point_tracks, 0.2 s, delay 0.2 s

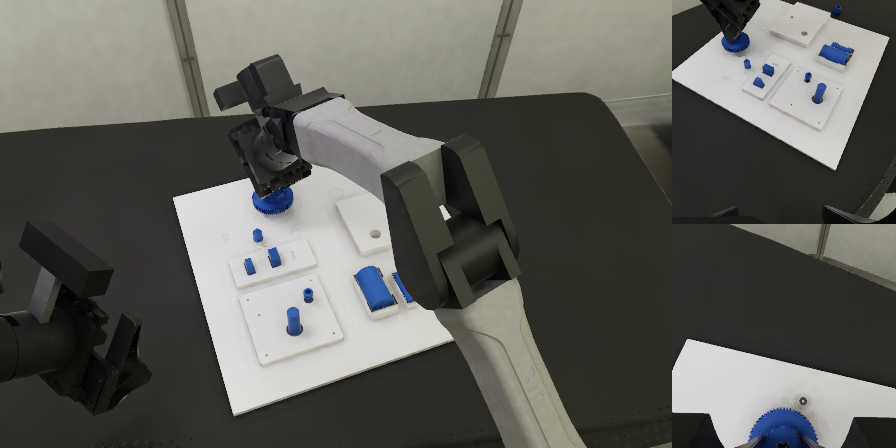R -96 -51 934, -34 10 93, 84 -42 35, 30. L -230 143 662, 49 -1 87, 78 45 -43, 73. Camera 711, -1 -66 -75
0: (293.7, 175.8, 0.822)
1: (256.8, 196.6, 0.925)
2: (285.9, 183.5, 0.943)
10: (11.6, 385.6, 0.557)
11: (146.8, 384.3, 0.642)
12: (91.6, 336.2, 0.682)

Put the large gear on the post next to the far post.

0: (293.9, 178.4, 0.826)
1: (261.7, 196.4, 0.932)
2: (281.7, 187.4, 0.944)
10: (11.8, 385.5, 0.557)
11: (147.0, 384.2, 0.642)
12: (91.7, 336.1, 0.682)
